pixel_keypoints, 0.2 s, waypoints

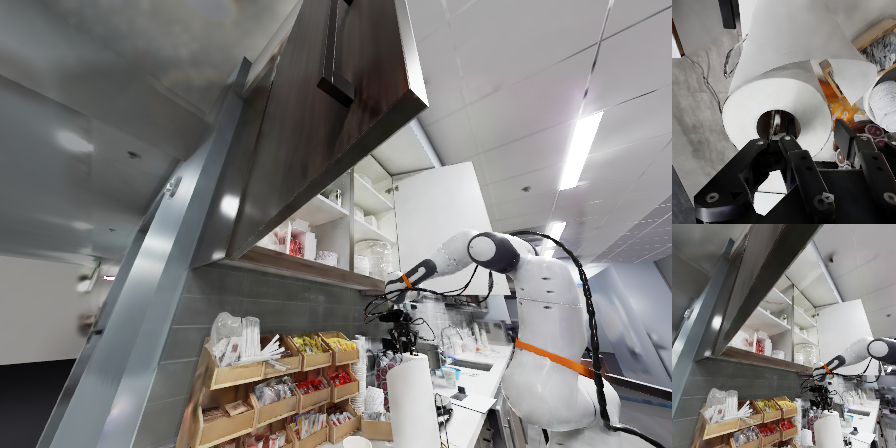R 313 568 890, 11 96 -25, -76 25 60, 42. Camera 483, 4 -92 40

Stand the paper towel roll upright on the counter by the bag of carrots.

R565650498572694513567693486
